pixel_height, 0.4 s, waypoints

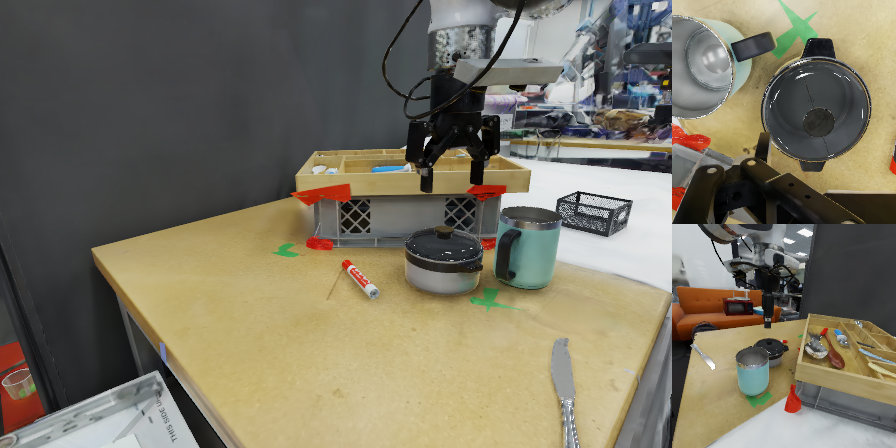R 173 145 548, 1 100 -2, -93 0 -37, 89. Camera 304, -1 34 94, 100 4 0

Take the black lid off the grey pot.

R449187161502501500500
